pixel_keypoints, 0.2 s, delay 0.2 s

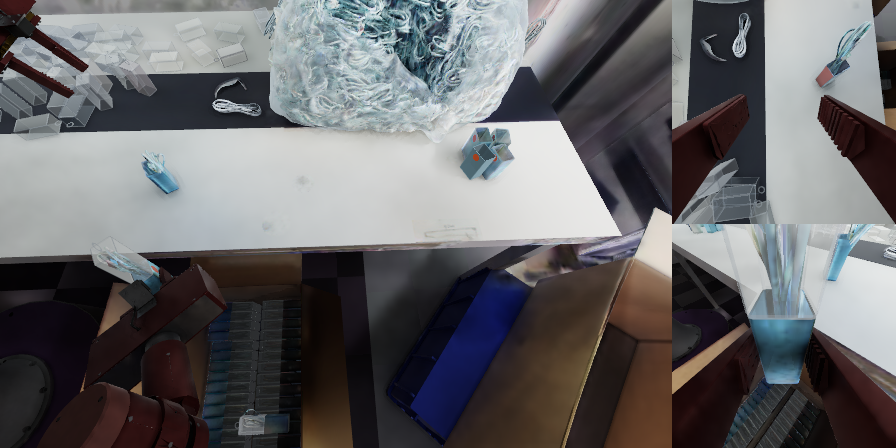R -307 100 454, -57 -33 75, 73 -62 29, 30. L -478 -265 479, 49 36 79, 0 91 -41, 59. Camera 1169, 0 -42 -91

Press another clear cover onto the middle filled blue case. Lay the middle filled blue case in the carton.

R375703614368649632377639611 L171143670243256634265221621
